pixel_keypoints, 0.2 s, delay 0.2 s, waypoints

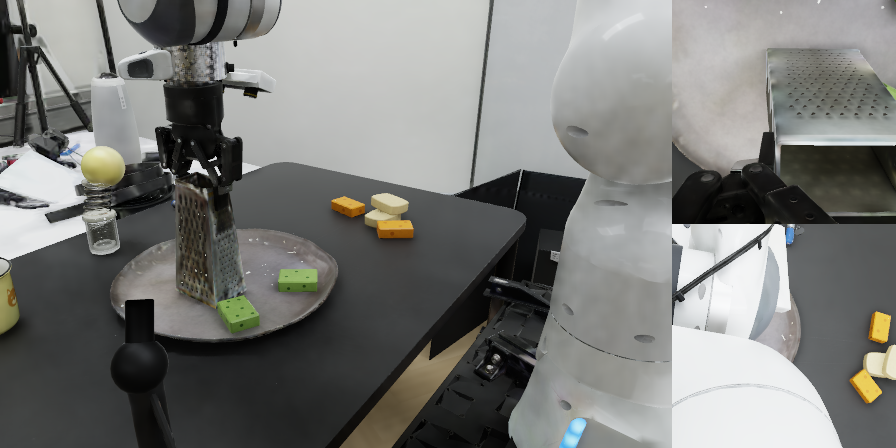R -190 -34 755, -1 91 40, 84 23 -50, 69. Camera 427, 1 -92 -40

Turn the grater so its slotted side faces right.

R361307493362428486379441499
